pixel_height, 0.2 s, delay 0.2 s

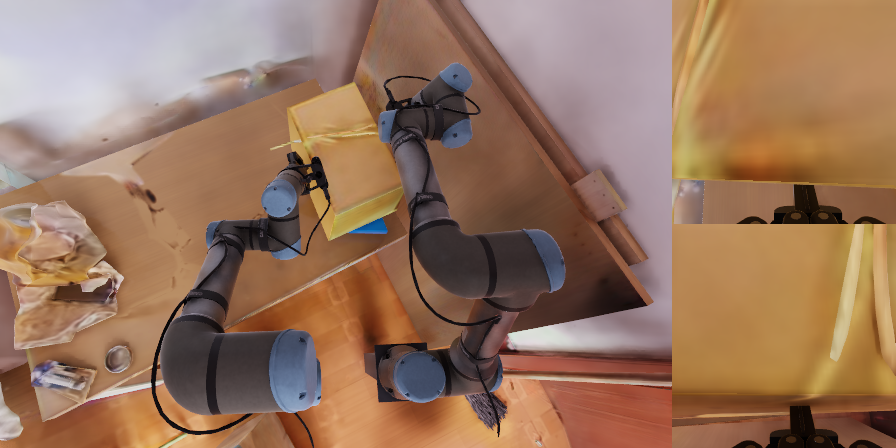R 161 1017 609, -49 87 -4, -38 -17 91, 1. L -78 1014 510, 15 76 63, 31 57 -76, 0. Camera 1274, 2 95 31, 100 -2 0

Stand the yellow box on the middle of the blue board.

R393126320500500500499 L295161323500500500499
